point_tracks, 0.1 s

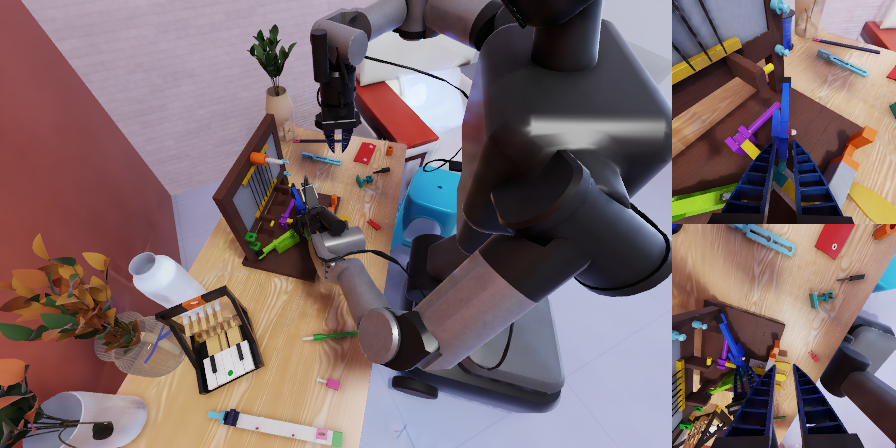R 7 -222 832, 1 59 81, 99 -9 5, 21. L -96 -36 887, -34 -31 89, 91 -35 22, 20. Camera 796, -1 -56 -83
0: (338.0, 113.1, 0.735)
1: (331.5, 150.2, 0.831)
2: (345.1, 149.1, 0.833)
10: (316.4, 224.4, 0.781)
11: (311.8, 210.5, 0.892)
12: (300.0, 214.9, 0.883)

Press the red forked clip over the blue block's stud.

0: (337.9, 113.0, 0.735)
1: (331.4, 150.1, 0.831)
2: (345.2, 149.0, 0.833)
10: (319.2, 229.3, 0.751)
11: (314.0, 214.3, 0.862)
12: (301.8, 218.9, 0.853)
